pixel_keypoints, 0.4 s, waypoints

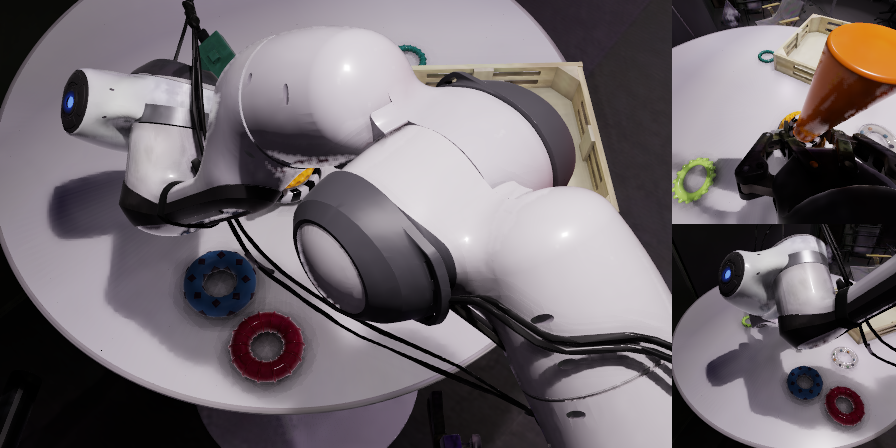R -71 -102 1133, 62 8 78, 51 72 -47, 61. Camera 979, 0 -52 -86

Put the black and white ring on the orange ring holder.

R387374503440379495454410513
